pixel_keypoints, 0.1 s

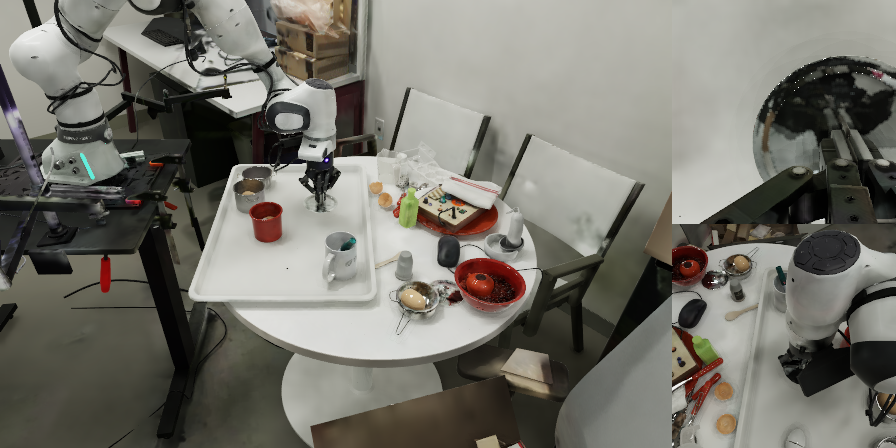R -44 -70 1388, -1 80 59, 87 -28 40, 3. Camera 828, 0 -81 -59

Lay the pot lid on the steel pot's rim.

R463386489463443491467441489
